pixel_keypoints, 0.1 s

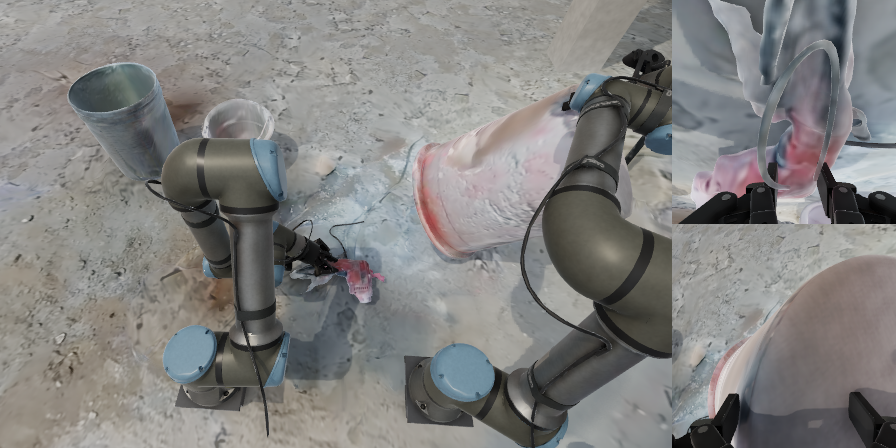R 629 -290 940, -21 -6 98, 95 24 21, 88. L -7 142 1237, 64 41 65, -7 -81 58, 35. Camera 1195, 2 -57 -82

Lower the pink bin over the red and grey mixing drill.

R789320505727329502758349504 L474543500498558492499565508
